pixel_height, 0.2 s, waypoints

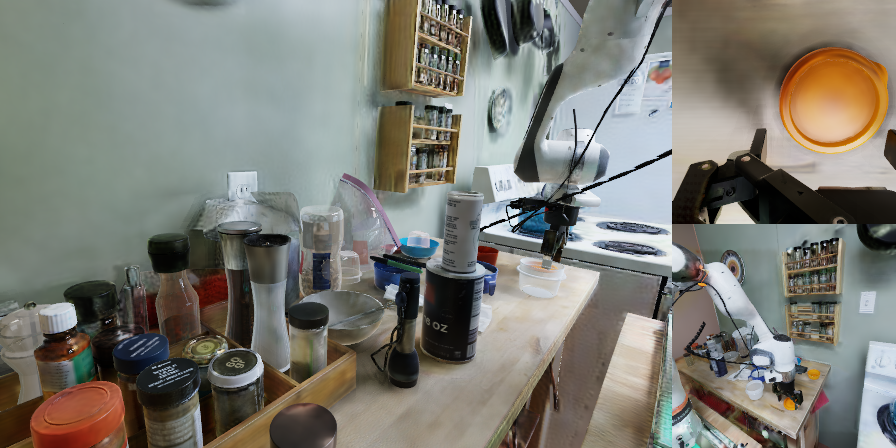R 573 299 889, -3 100 0, 70 2 71, 87. Camera 313, 0 22 98, 100 -2 0

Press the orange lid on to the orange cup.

R546268005500499497501
